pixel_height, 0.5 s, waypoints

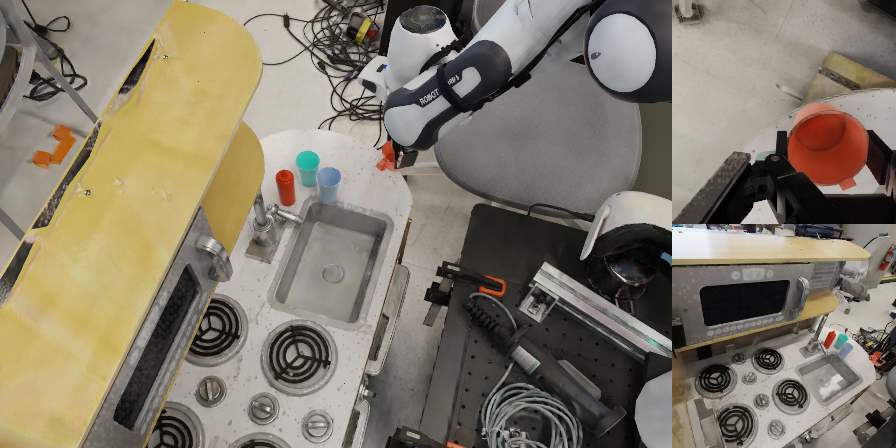R 120 959 690, 0 100 1, 17 1 -99, 58. Camera 1090, 0 88 48, 100 0 0

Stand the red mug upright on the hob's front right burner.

R352236154499534499460
